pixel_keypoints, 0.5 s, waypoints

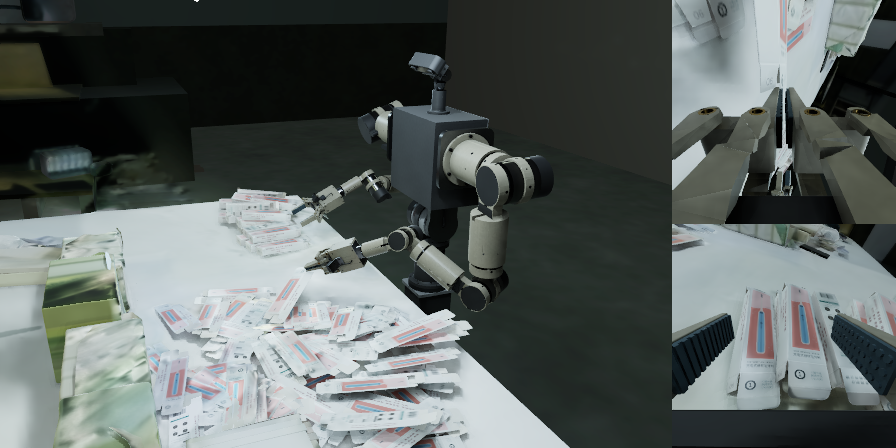R -145 -19 2257, -85 52 -13, -43 -52 73, 76. L -78 128 1844, -80 26 54, -50 -79 -35, 2. Camera 861, 0 -94 -34

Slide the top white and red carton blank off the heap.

R485467486464505487454486488 L509546504478556510480562508
